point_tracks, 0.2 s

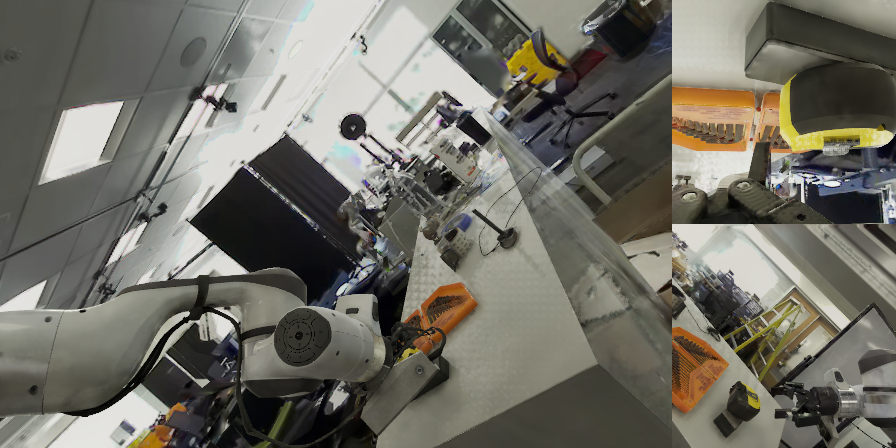R 114 264 740, 46 38 80, -67 74 3, 88. Camera 408, -75 -66 -7
0: (371.4, 355.8, 0.644)
1: (414.8, 341.8, 0.739)
2: (376.7, 383.1, 0.742)

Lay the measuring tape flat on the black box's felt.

0: (343.4, 332.4, 0.663)
1: (397.1, 328.8, 0.742)
2: (359.7, 370.2, 0.747)
